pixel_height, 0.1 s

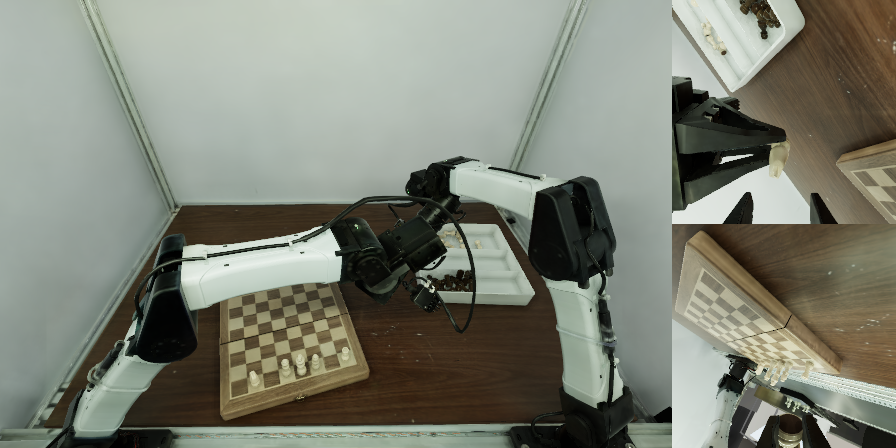R 121 517 495, -62 71 -34, 76 42 -50, 16. L 101 477 440, 22 70 68, -56 66 -50, 34. Camera 656, 0 63 78, 100 1 0

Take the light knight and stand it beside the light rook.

R392266134499500499484 L388270178500500500501
